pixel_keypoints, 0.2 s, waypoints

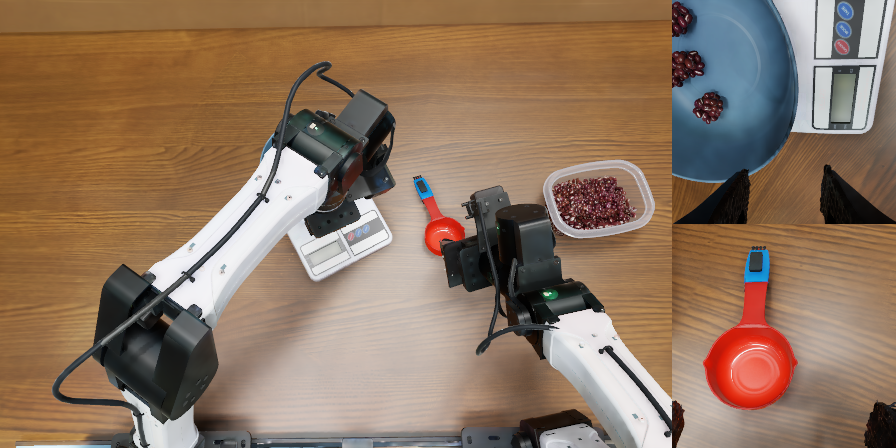R 205 25 851, -16 -30 94, 95 -29 8, 81. L -26 -26 805, -9 17 98, 43 89 -11, 32. Camera 904, -2 -34 -94

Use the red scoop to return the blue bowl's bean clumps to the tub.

R655581523589551520655523521 L498441502499493502486448502
